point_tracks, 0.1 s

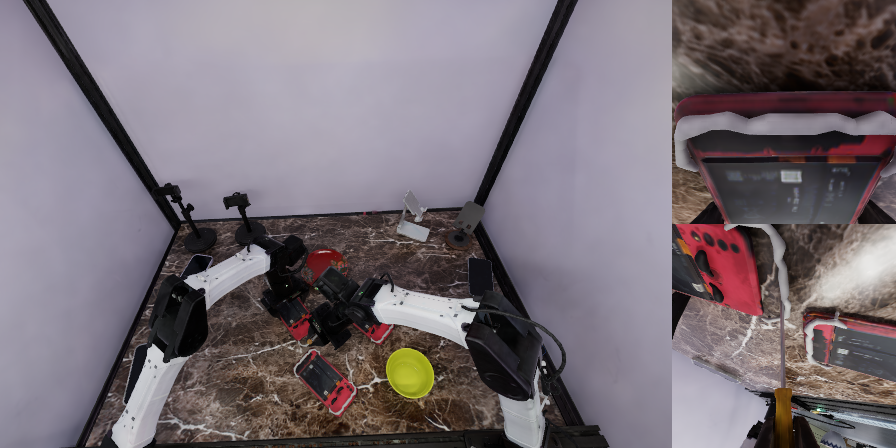R -61 289 740, -59 64 50, 61 75 -25, 11. L -135 250 882, 15 78 61, 77 -47 42, 81. Camera 826, -3 -68 -73
0: (340.2, 316.9, 0.680)
1: (308.1, 334.7, 0.744)
2: (315.4, 345.2, 0.736)
10: (280.1, 281.5, 0.809)
11: (304.5, 298.3, 0.903)
12: (276.0, 318.5, 0.861)

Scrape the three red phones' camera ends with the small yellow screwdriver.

0: (344.0, 316.5, 0.669)
1: (314.0, 336.9, 0.734)
2: (318.8, 343.8, 0.728)
10: (280.1, 281.6, 0.809)
11: (303.6, 299.1, 0.902)
12: (277.0, 317.8, 0.862)
